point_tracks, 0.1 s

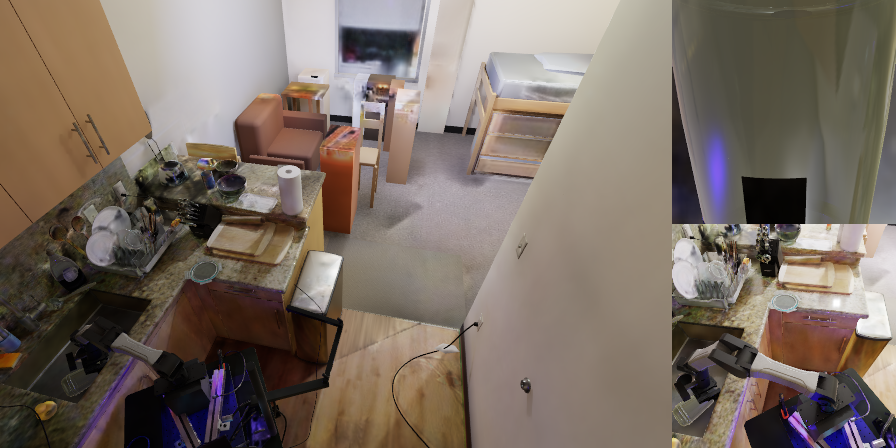R -1108 687 1640, -15 89 43, -67 -41 62, 73. Camera 1499, 0 -73 -68
0: (104.8, 347.0, 1.588)
1: (111.0, 371.6, 1.611)
2: (106.1, 358.8, 1.669)

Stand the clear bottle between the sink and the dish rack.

0: (104.8, 347.0, 1.589)
1: (110.9, 371.2, 1.613)
2: (106.2, 359.0, 1.668)
